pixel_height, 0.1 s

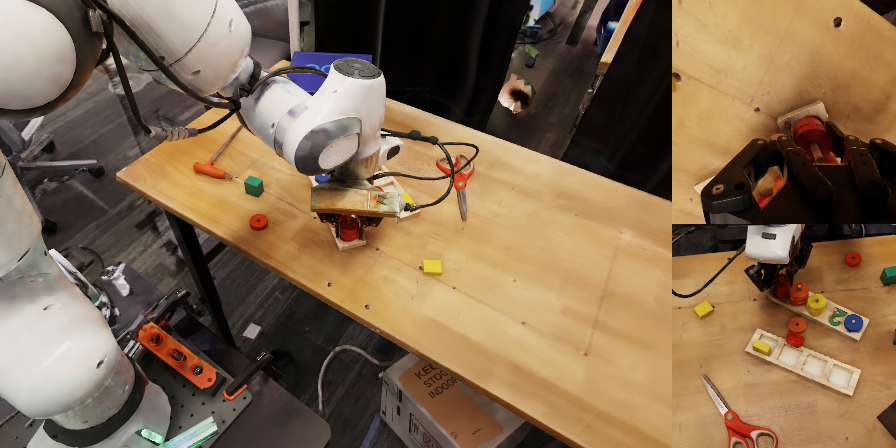R 26 673 580, 0 100 -2, -99 0 11, 36. Camera 698, 0 75 67, 100 0 0

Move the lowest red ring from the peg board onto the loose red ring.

R348229045500500499464
